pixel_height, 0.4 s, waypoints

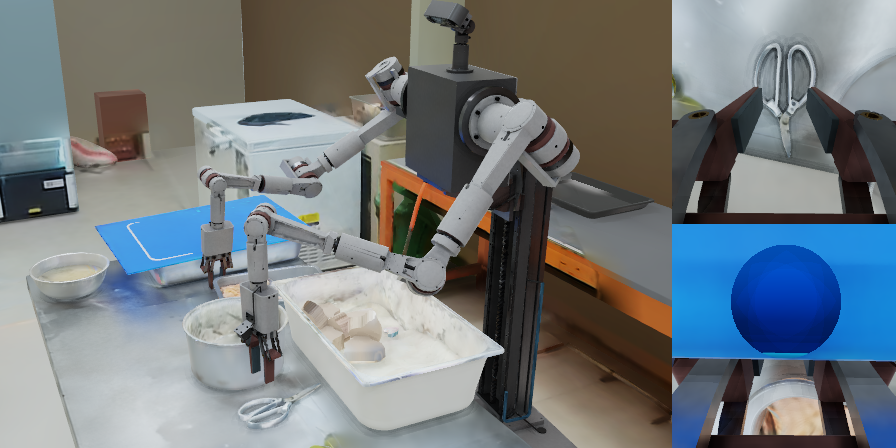R -347 899 1966, -9 98 17, 87 0 49, 25. L -152 810 1333, 0 100 0, -64 0 77, 40. Camera 915, 0 34 94, 100 0 0

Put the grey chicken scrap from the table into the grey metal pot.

R216282017500500500489 L262370107499500500501
